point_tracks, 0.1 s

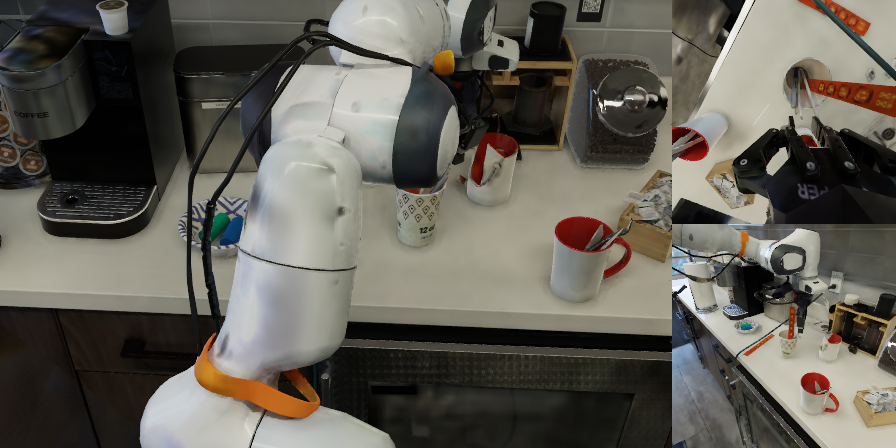R 194 -120 1349, 2 78 62, -54 -52 67, 33. Camera 901, -2 -79 -62
0: (457.5, 88.1, 1.275)
1: (462.0, 159.2, 1.332)
2: (442.0, 144.8, 1.367)

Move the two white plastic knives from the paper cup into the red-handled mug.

0: (457.5, 91.9, 1.268)
1: (462.2, 163.1, 1.325)
2: (442.4, 148.8, 1.360)
